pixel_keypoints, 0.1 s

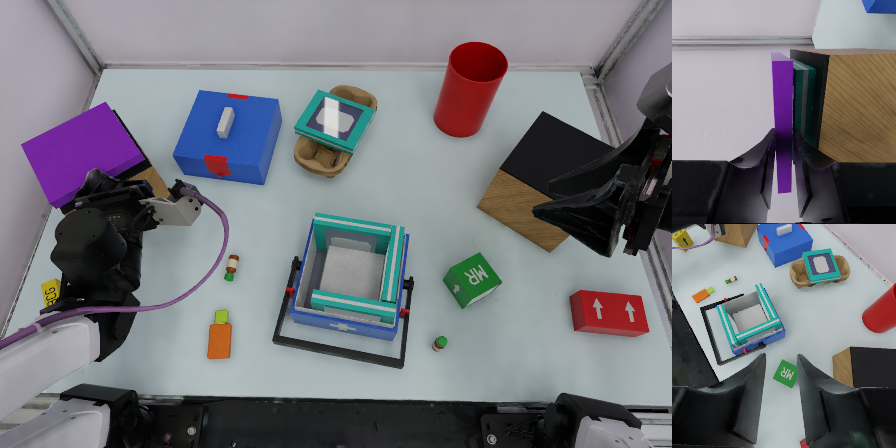R 222 -28 427, -75 -31 59, 58 -73 36, 34. L -355 -68 637, -22 -80 57, 11 55 82, 17. Camera 707, -1 -45 -89

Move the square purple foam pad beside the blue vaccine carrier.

R860518494705492493728431497 L255527482269437476261423498
